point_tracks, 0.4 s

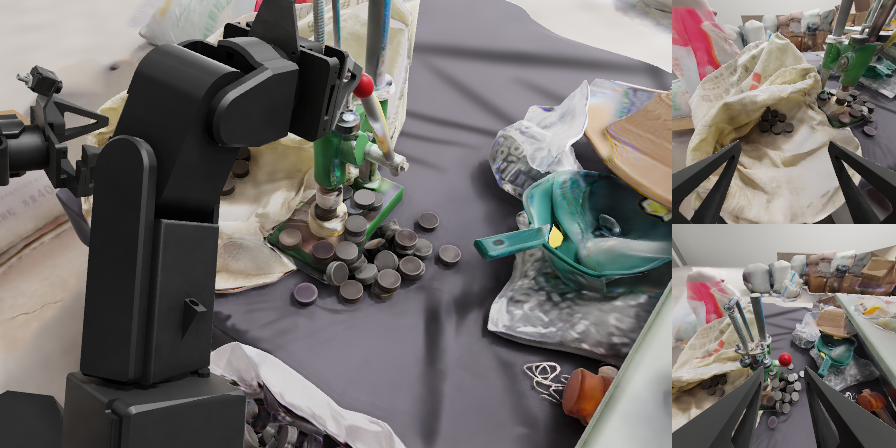R -4 -141 504, 53 -34 78, 83 42 -38, 44. L -304 -114 765, 75 -18 64, 59 61 -53, 99. Camera 665, 0 -67 -75
0: (244.0, 88.2, 0.411)
1: (302.7, 56.5, 0.517)
2: (361.4, 78.9, 0.492)
10: (15.8, 149.1, 0.688)
11: (131.1, 164.9, 0.733)
12: (97.7, 118.7, 0.796)

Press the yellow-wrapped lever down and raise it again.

done
